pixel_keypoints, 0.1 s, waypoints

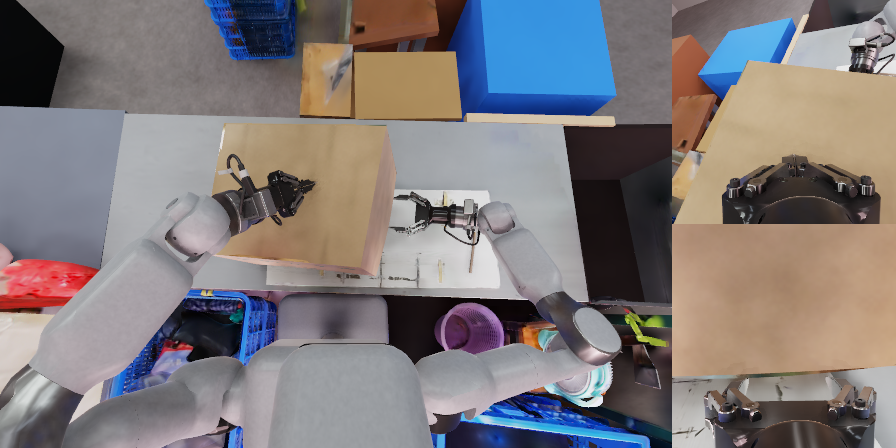R 158 -34 1047, -95 -6 30, 14 -96 23, 86. L -47 -89 762, 57 -31 76, 31 94 15, 0. Camera 1081, -1 -24 -97

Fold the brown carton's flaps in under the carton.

R593490520551514527555460528 L392477414441458424438444423
